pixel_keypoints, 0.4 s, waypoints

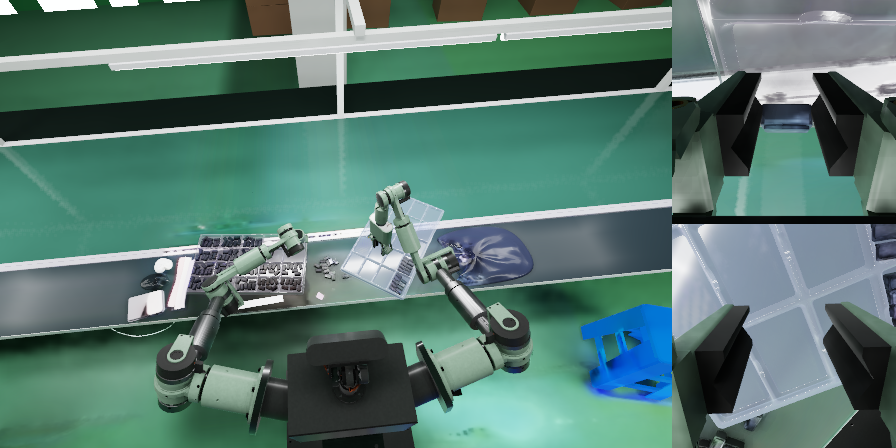R 179 100 1425, 8 55 83, 64 61 -47, 37. L -171 72 1557, 3 16 99, -100 0 3, 25. Camera 1361, -3 -56 -83

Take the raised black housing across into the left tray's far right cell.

R543514501537530503548546499 L458519504458524503465524503
